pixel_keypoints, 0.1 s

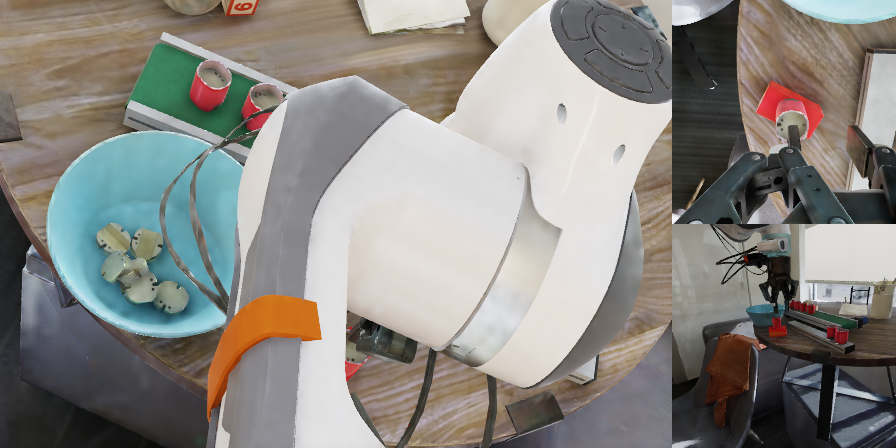R 26 67 706, -32 43 85, 23 -83 51, 41. Camera 711, 31 -43 -85

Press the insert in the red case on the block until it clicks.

R589538513521680513536584509
